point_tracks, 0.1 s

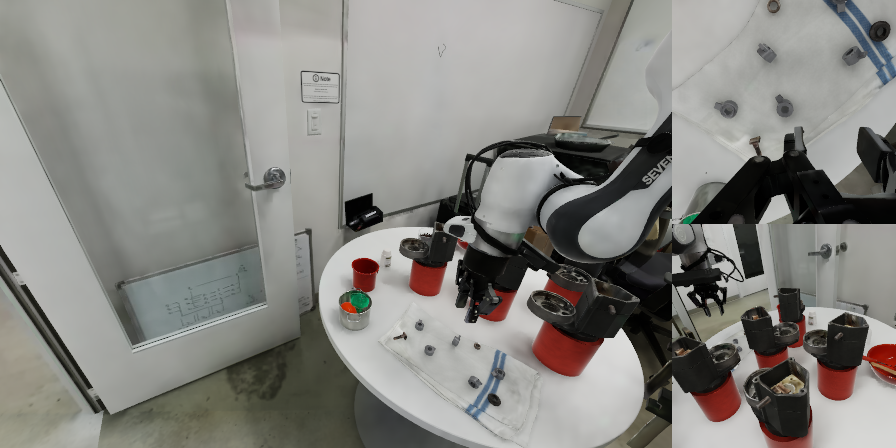R 280 188 586, -7 90 43, 2 43 -90, 40. Camera 607, 2 -89 -46
0: (481.8, 264.6, 0.535)
1: (459.1, 301.3, 0.613)
2: (471.5, 321.2, 0.559)

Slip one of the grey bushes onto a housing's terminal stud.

0: (466.3, 276.3, 0.564)
1: (443.8, 309.3, 0.643)
2: (456.4, 329.4, 0.590)
